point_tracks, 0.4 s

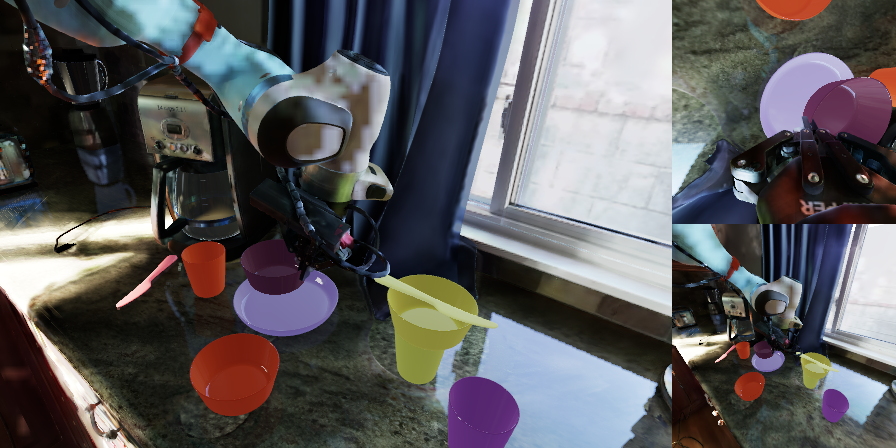R -53 78 681, -24 78 57, -82 -48 31, 2. Camera 481, 1 -88 -47
0: (320.4, 213.4, 0.612)
1: (309.6, 275.0, 0.677)
2: (298.8, 268.0, 0.684)

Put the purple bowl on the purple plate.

0: (329.2, 219.5, 0.616)
1: (318.2, 280.4, 0.681)
2: (308.4, 274.4, 0.687)
